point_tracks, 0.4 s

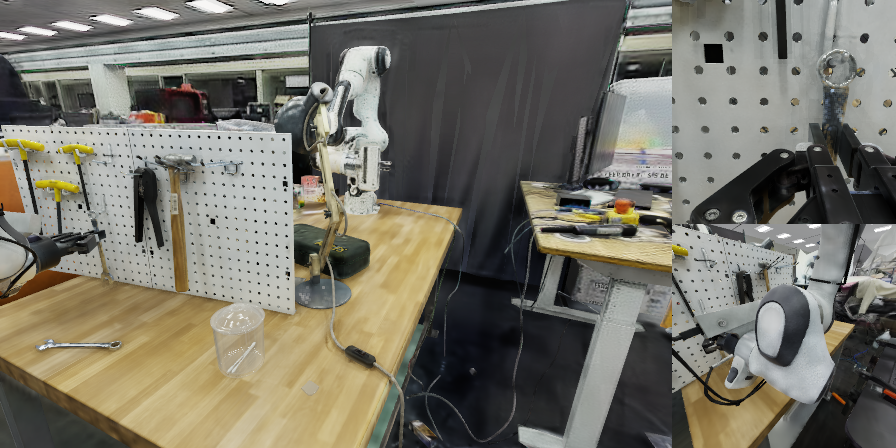R -602 26 862, 28 -29 91, 96 9 -27, 16. Camera 444, 1 -95 -30
0: (46.2, 251.9, 0.752)
1: (91.1, 233.8, 0.867)
2: (102.0, 235.2, 0.857)

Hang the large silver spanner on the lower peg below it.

0: (45.4, 253.5, 0.750)
1: (87.6, 234.8, 0.867)
2: (104.2, 236.9, 0.853)
